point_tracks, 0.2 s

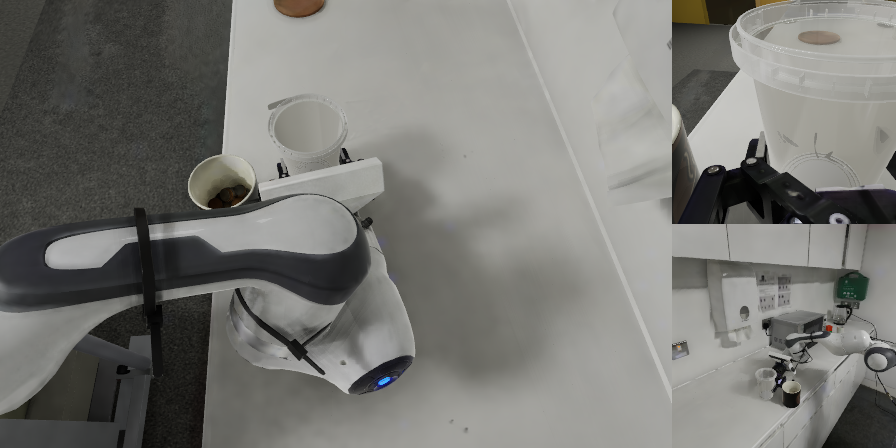R -37 -99 603, -24 -71 66, 97 -24 9, 81. Camera 546, 0 -45 -89
0: (329.2, 213.3, 0.524)
1: (278.1, 164.9, 0.598)
2: (343.7, 150.0, 0.608)

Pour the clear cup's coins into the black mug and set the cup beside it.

0: (334.3, 219.3, 0.528)
1: (296.5, 168.5, 0.606)
2: (335.4, 160.5, 0.612)
